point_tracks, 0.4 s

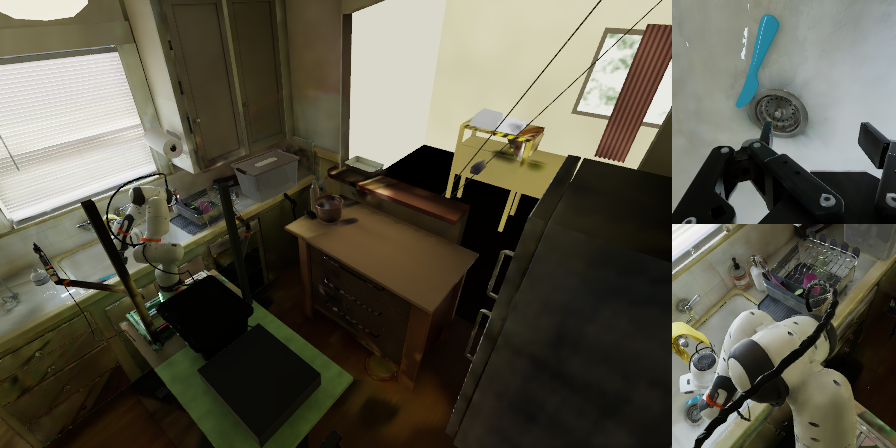R -1435 266 2231, -37 82 44, 83 50 -25, 74. Camera 1621, 0 -82 -57
0: (119.0, 250.2, 2.178)
1: (112.7, 260.8, 2.242)
2: (122.3, 268.4, 2.219)

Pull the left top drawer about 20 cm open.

0: (115.5, 250.7, 2.101)
1: (97.3, 260.0, 2.105)
2: (109.5, 269.8, 2.113)
